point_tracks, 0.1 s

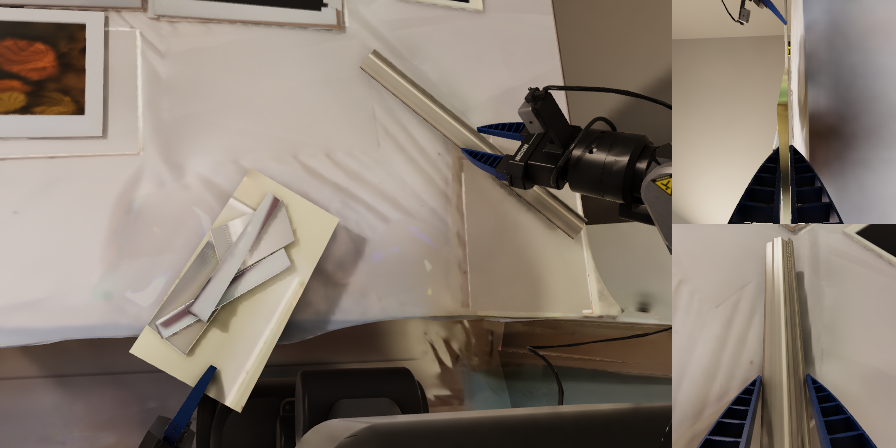R 226 -129 773, -68 -28 68, 60 -75 29, 44. L -168 195 628, 45 -85 28, -19 22 96, 7. Camera 703, 18 -22 -96
0: (551.3, 157.3, 0.691)
1: (467.2, 157.1, 0.764)
2: (487.7, 129.2, 0.782)
10: (155.2, 466.2, 0.594)
11: (206.9, 373.7, 0.641)
12: (205.5, 375.4, 0.615)

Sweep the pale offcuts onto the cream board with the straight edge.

0: (558.9, 143.1, 0.704)
1: (484.3, 131.6, 0.784)
2: (491.4, 123.7, 0.790)
10: (163.5, 464.2, 0.598)
11: (195.7, 365.6, 0.639)
12: (194.3, 366.6, 0.620)
